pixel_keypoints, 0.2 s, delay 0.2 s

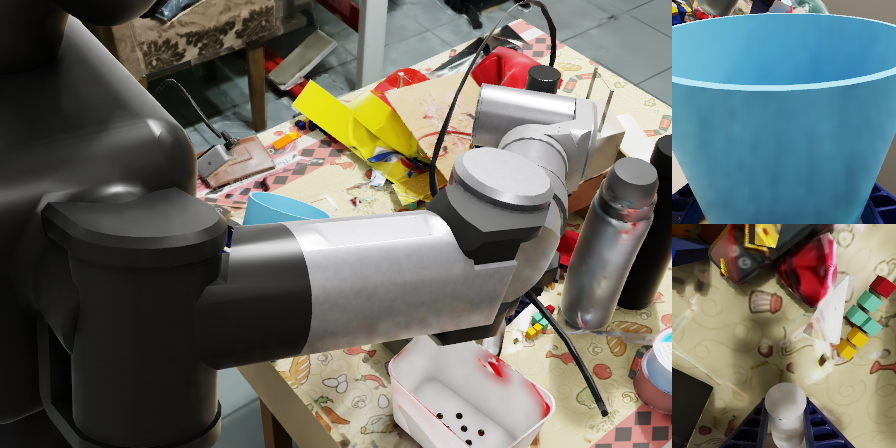R 203 115 1050, -1 73 68, 96 21 -21, 24. L -82 56 1023, 90 44 -5, -14 16 -98, 87. Camera 875, 0 -70 -71

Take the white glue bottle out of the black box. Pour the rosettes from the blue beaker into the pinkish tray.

R674551511634641512685659508 L354523474431602470444601463
